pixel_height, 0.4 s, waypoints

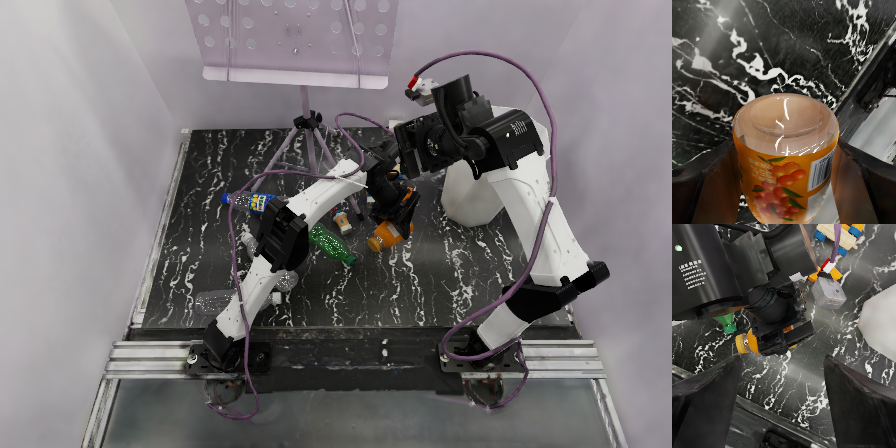R 153 583 495, -31 72 62, 90 1 44, 66. L 145 839 480, 58 79 -22, 55 -57 -61, 62. Camera 950, -2 86 51, 100 2 0

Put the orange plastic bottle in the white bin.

R417159369502499499501 L405222164428445506459
